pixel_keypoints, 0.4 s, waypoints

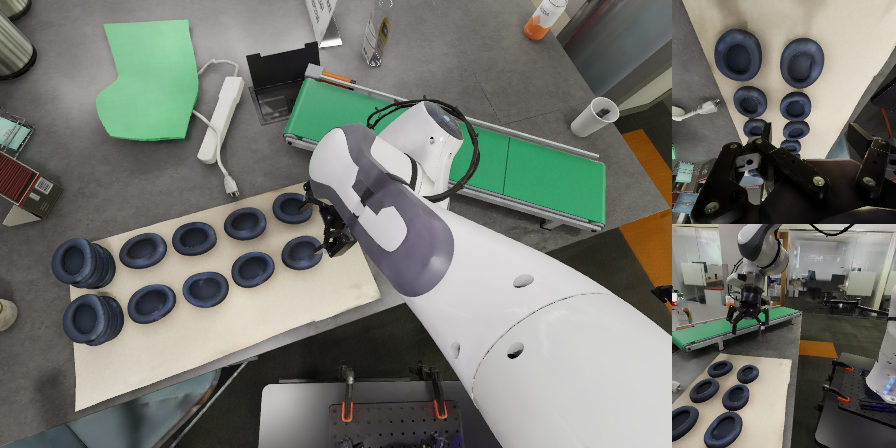R -53 13 683, -55 43 72, 35 90 -26, 88. Camera 818, 9 -32 -94

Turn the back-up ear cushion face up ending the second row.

R511473496469477504487554500
